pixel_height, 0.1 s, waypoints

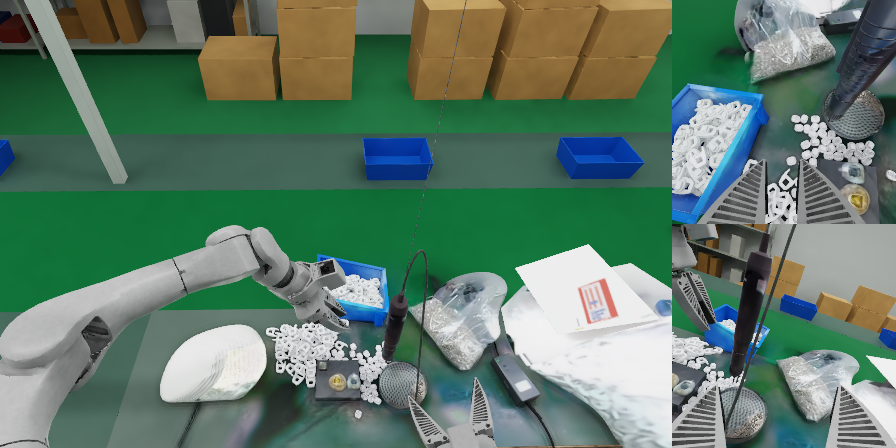R 215 809 329, -3 39 92, 95 -28 15, 119. L 20 864 524, 49 86 11, 19 1 -98, 32. Camera 984, 1 72 70, 100 -1 0

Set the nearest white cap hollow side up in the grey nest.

L342329115500503501502
